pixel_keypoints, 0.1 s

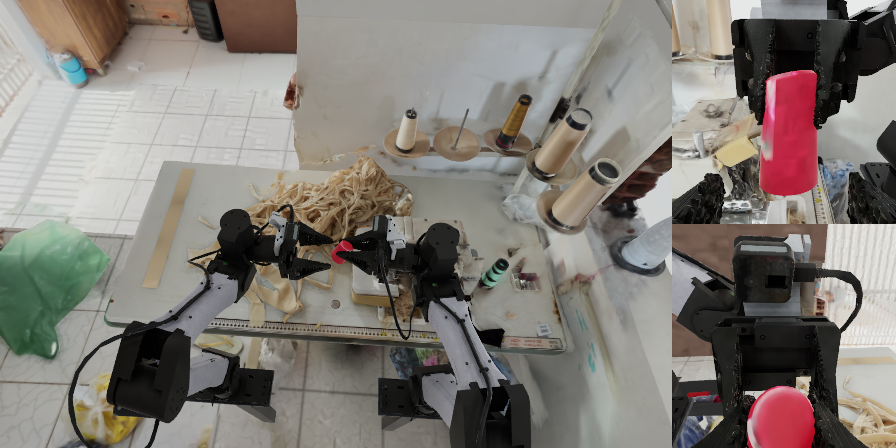R 16 49 781, -99 -13 7, 15 -84 52, 26. L -21 60 809, 100 7 -3, -7 84 -53, 58. Camera 1000, 1 -52 -86

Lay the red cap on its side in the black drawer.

R564544500504546500506520496 L434536500489569498493515503
